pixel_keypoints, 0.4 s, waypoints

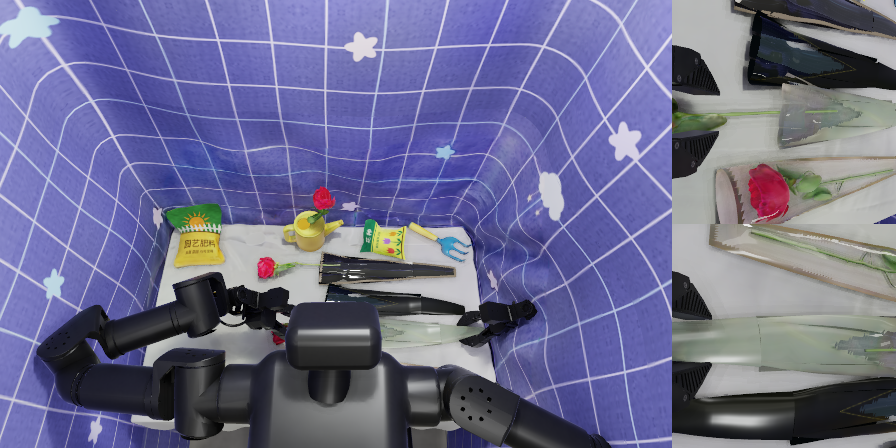R 377 321 1217, -49 45 75, -3 -86 50, 41. L -109 286 1164, 56 40 72, -3 88 -47, 35. Camera 1235, 1 -50 -87

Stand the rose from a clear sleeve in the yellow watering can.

R657645500627666508626657491 L433640501462667501462643498
